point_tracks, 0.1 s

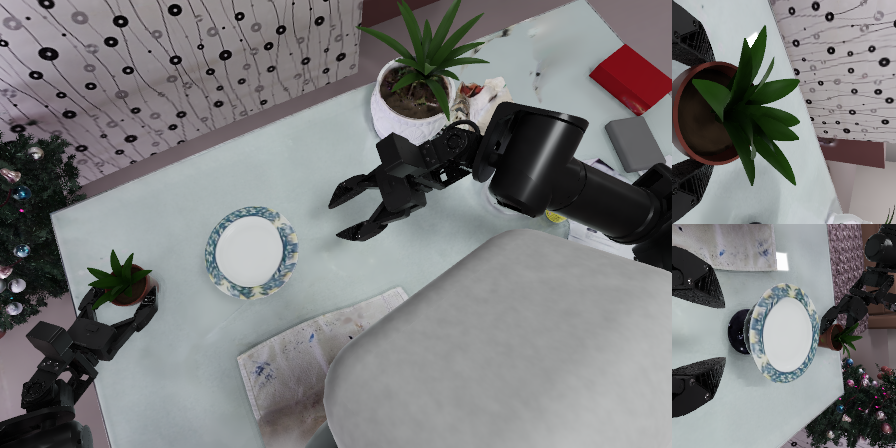R 1 -7 677, -74 38 55, -25 -92 29, 50. L -425 123 802, 24 -70 68, 97 25 -8, 79. Camera 858, 0 -31 -95
0: (391.4, 191.5, 0.611)
1: (341.8, 238.1, 0.667)
2: (331.9, 202.4, 0.687)
10: (100.8, 331.3, 0.721)
11: (159.3, 287.5, 0.798)
12: (116.7, 275.5, 0.806)

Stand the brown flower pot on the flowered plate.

0: (391.4, 191.6, 0.611)
1: (341.8, 238.1, 0.667)
2: (331.9, 202.5, 0.687)
10: (94.3, 330.2, 0.704)
11: (145.4, 282.8, 0.782)
12: (119.9, 275.6, 0.787)
